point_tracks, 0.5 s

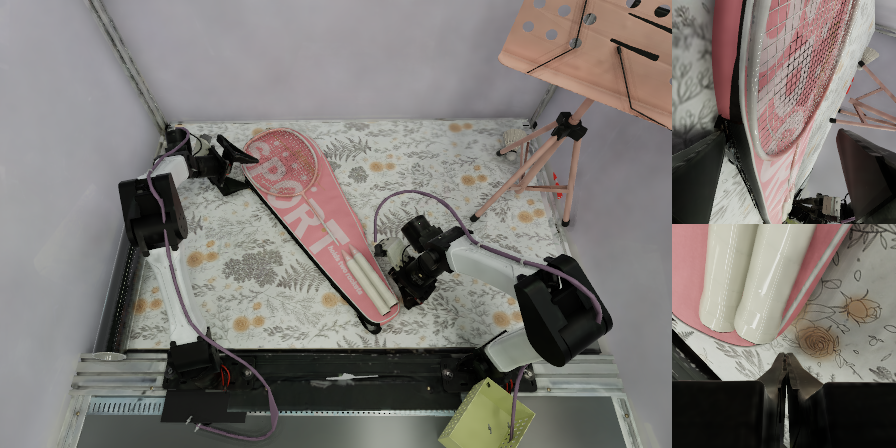R 167 187 967, -39 52 76, 59 -49 64, 0. L -246 -146 1149, 70 -16 69, 39 -73 -56, 86. Camera 955, -3 -51 -86
0: (436.2, 281.8, 0.877)
1: (404.8, 305.8, 0.961)
2: (408.9, 300.6, 0.974)
10: (208.6, 175.2, 1.066)
11: (253.2, 156.3, 1.119)
12: (243.0, 186.5, 1.179)

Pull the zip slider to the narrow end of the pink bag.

0: (436.3, 281.8, 0.877)
1: (404.9, 305.7, 0.961)
2: (409.0, 300.5, 0.974)
10: (212.9, 177.6, 1.062)
11: (257.2, 158.4, 1.116)
12: (246.6, 188.7, 1.176)
